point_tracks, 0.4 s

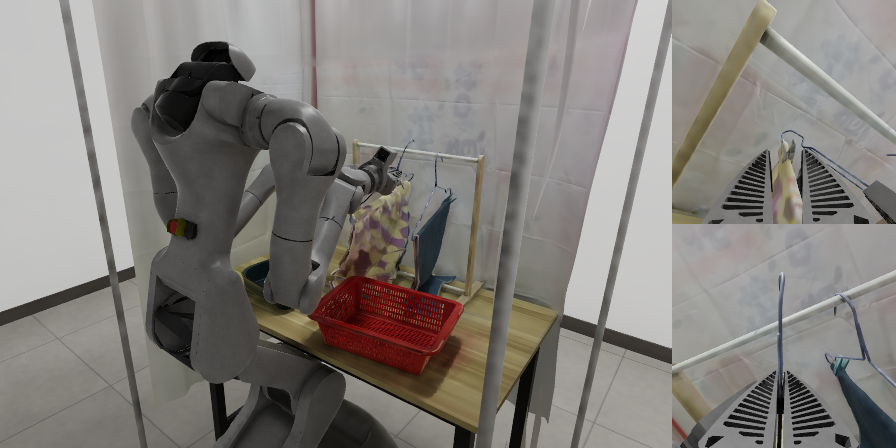R 188 -157 1441, 49 -19 85, 78 54 -32, 5. L 152 -153 1542, 81 -3 59, 55 -34 -77, 40. Camera 734, 0 -94 -34
0: (381.8, 176.8, 1.339)
1: (394.3, 170.4, 1.445)
2: (401.0, 174.6, 1.437)
10: (353.6, 176.4, 1.471)
11: (388.2, 173.5, 1.519)
12: (376.8, 181.0, 1.565)

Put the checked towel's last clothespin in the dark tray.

0: (381.6, 177.1, 1.335)
1: (394.7, 170.8, 1.441)
2: (400.0, 174.3, 1.435)
10: (356.5, 175.0, 1.472)
11: (390.8, 171.2, 1.520)
12: (379.5, 179.0, 1.566)
